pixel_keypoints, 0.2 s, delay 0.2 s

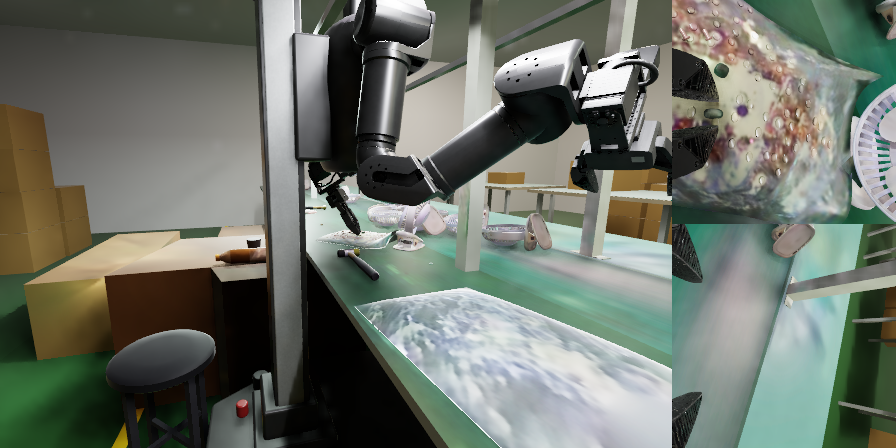R 526 -52 581, 65 48 60, 62 13 -77, 92. L 77 26 1165, 52 85 2, -25 17 -95, 21. Camera 264, -1 -98 -18

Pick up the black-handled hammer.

L504459497520504492522500501
